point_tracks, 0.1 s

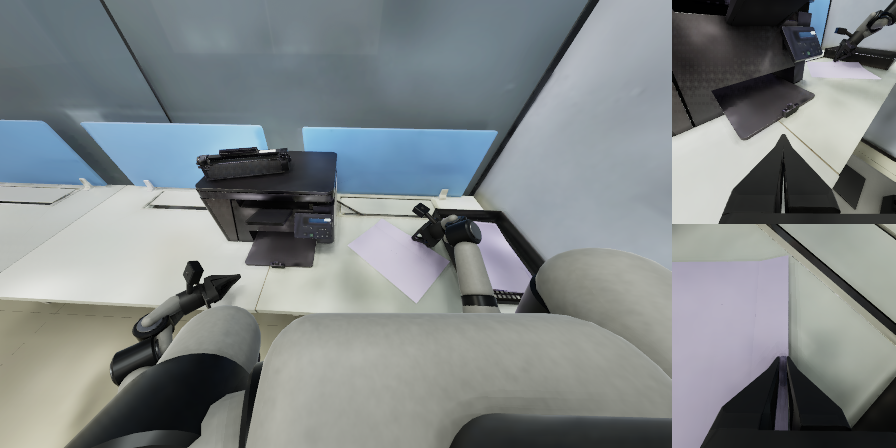R 301 52 715, -39 28 88, 74 -47 48, 8. L -292 158 552, 67 -31 67, 72 49 -49, 0. Base. Camera 574, 0 -70 -71
0: (443.3, 229.4, 0.610)
1: (413.2, 239.4, 0.708)
2: (417.2, 235.7, 0.722)
10: (187.3, 301.7, 0.471)
11: (238.1, 279.9, 0.547)
12: (235.0, 275.6, 0.557)
base: (0.000, 0.000, 0.000)

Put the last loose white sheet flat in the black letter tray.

0: (449.7, 221.7, 0.583)
1: (418.2, 232.2, 0.684)
2: (421.2, 229.5, 0.694)
